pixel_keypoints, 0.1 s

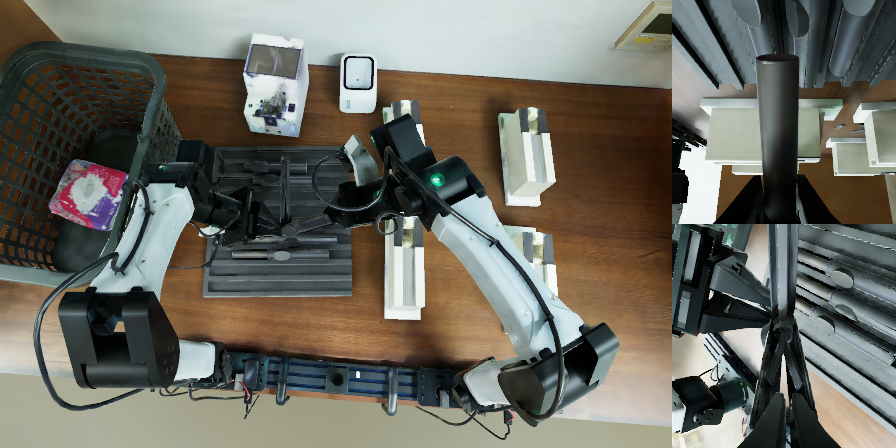R -8 -18 688, -70 20 68, 68 -10 73, 3. L -117 11 777, 70 26 67, 5 -95 32, 15. Camera 897, 1 -30 -95

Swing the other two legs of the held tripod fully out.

R543478516482502507498499524 L384483500439501497439516503
